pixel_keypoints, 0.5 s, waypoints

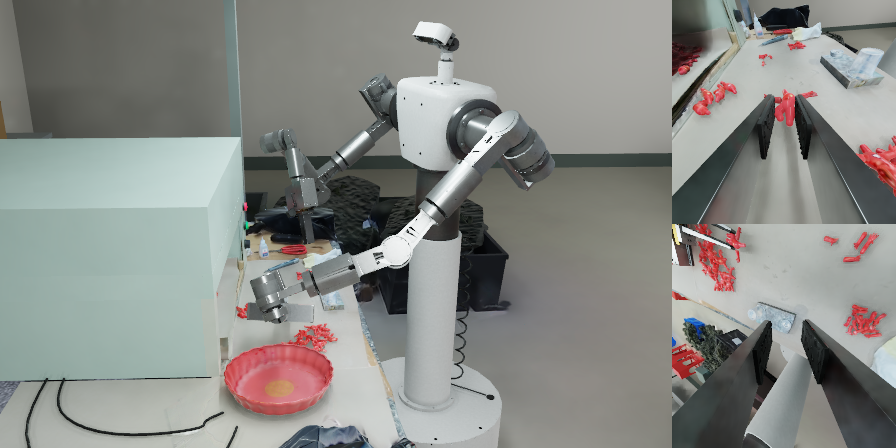R -83 47 1951, 18 98 -5, -35 11 93, 28. L -140 239 1778, -1 11 99, 100 4 0, 18. Camera 878, 0 -94 -34

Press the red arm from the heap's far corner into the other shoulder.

R466464502475521504471522500 L446634501453633501446632501
